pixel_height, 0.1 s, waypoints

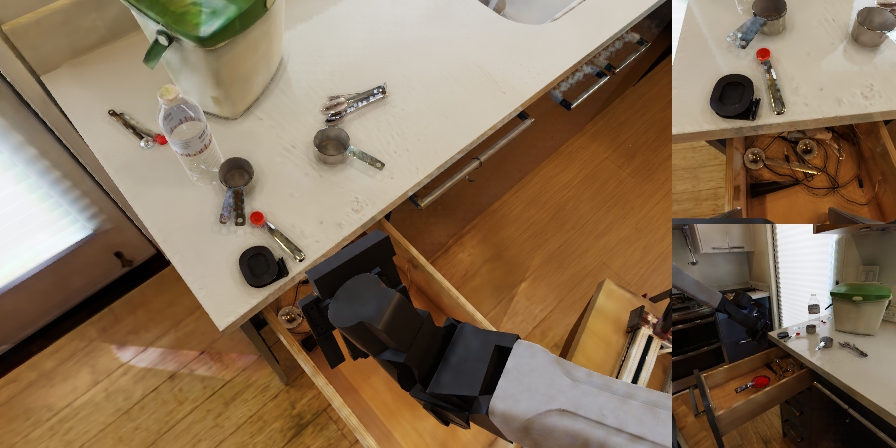R 27 579 155, -40 69 61, 84 0 55, 74. Camera 615, 1 89 45, 100 -1 0

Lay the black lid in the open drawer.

R331299052500497500500
